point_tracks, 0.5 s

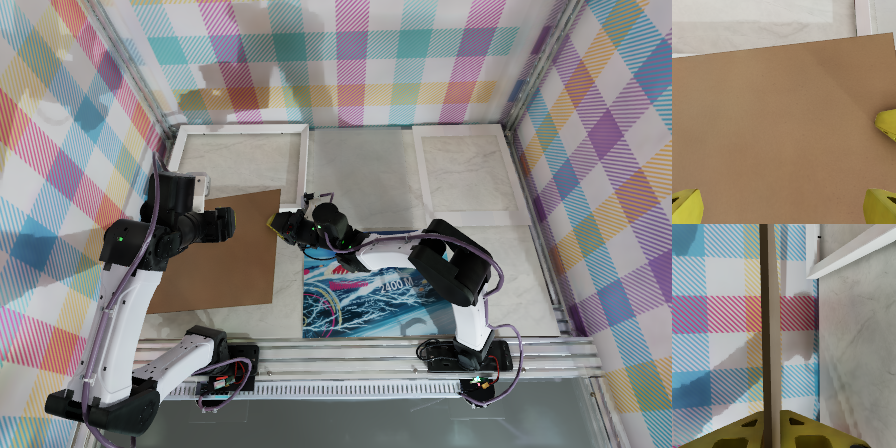R -158 -1 905, -91 -21 36, 22 49 85, 3. L -267 -10 766, 1 -16 99, 100 -2 -2, 70. Camera 951, -2 -50 -87
0: (315.1, 234.3, 0.862)
1: (270.0, 221.3, 0.895)
2: (273.4, 225.8, 0.914)
10: (183.8, 229.0, 0.648)
11: (229.5, 218.7, 0.766)
12: (186.6, 219.5, 0.767)

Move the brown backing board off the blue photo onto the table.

0: (310.0, 240.9, 0.894)
1: (266.9, 228.0, 0.928)
2: (270.0, 231.3, 0.945)
